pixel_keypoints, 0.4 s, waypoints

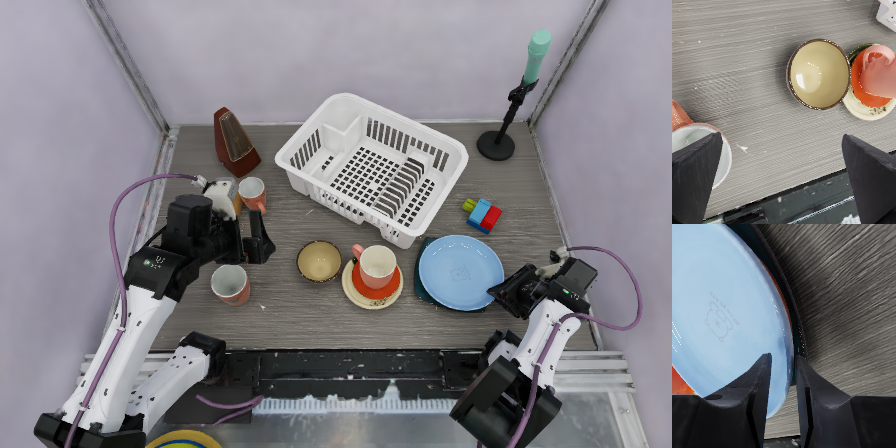R 370 160 940, -7 -10 99, 67 74 12, 20. L -173 42 832, 37 -24 90, 92 1 -38, 89. Camera 966, -2 -50 -87

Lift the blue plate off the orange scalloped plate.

R688626502657595503666610501
